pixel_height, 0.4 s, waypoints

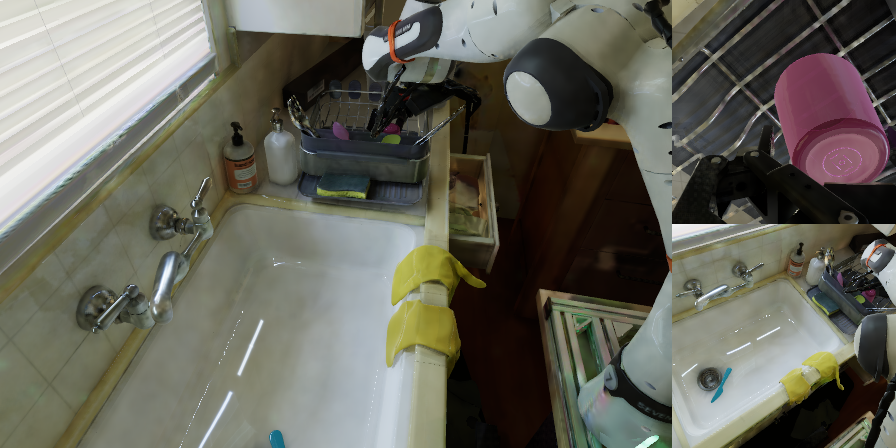R 130 546 972, -14 98 15, -73 0 -68, 82. Camera 828, 0 66 75, 100 0 0

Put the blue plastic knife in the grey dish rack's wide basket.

R390115351500500500499
